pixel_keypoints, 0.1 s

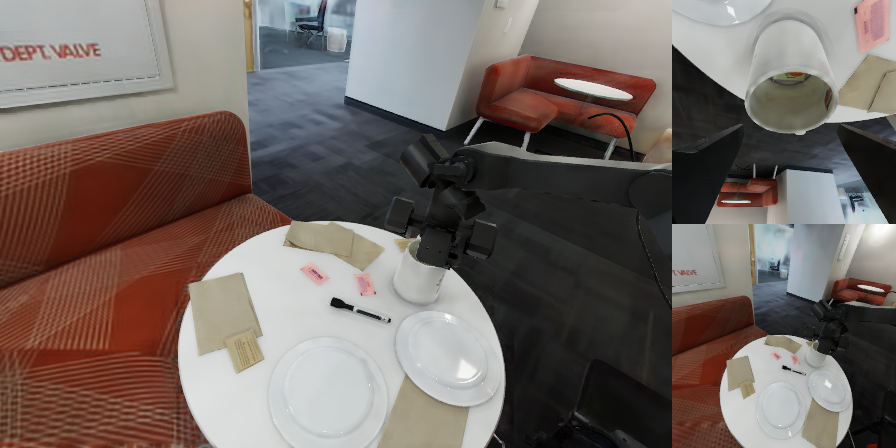R 191 34 646, 9 43 90, -92 -30 24, 86. Camera 522, 11 -79 -60

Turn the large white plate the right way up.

R608482496622536497570512497
